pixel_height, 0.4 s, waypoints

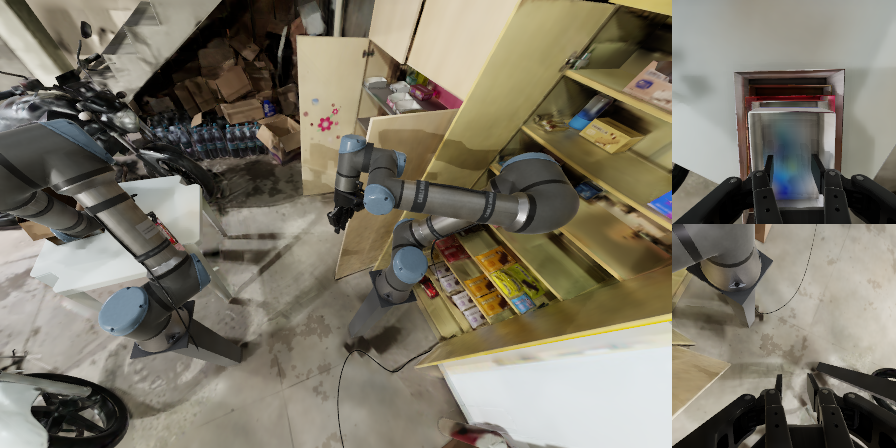R 84 642 471, -1 95 -30, -70 -22 -68, 30. L -823 967 617, -1 100 1, 66 0 75, 45. Camera 1078, 8 79 61, 99 -11 0

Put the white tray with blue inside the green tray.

R340229436500500500499 L151234091500500499540
